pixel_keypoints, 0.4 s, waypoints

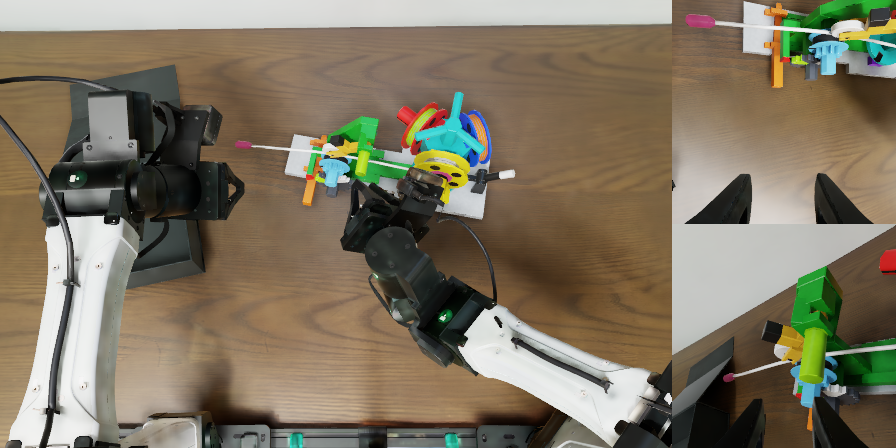R 40 -47 769, -27 -74 61, 82 15 56, 23. L -140 -45 731, 42 -9 90, 91 6 -42, 29. Camera 915, -2 -33 -94

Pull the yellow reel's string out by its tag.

R619541441568436457598442453 L294543482365511500333504485
